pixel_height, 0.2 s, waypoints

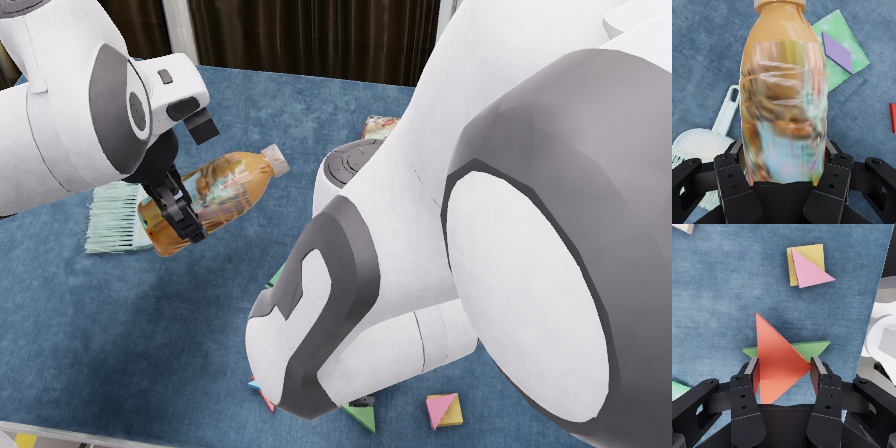R 26 774 386, 1 100 -3, -2 -3 -100, 45. L -170 706 554, 22 97 9, 43 -2 -90, 60. Camera 820, 0 80 60, 100 0 0

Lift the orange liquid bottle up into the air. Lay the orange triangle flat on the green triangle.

R357386037503504501460 L192193118508521484460
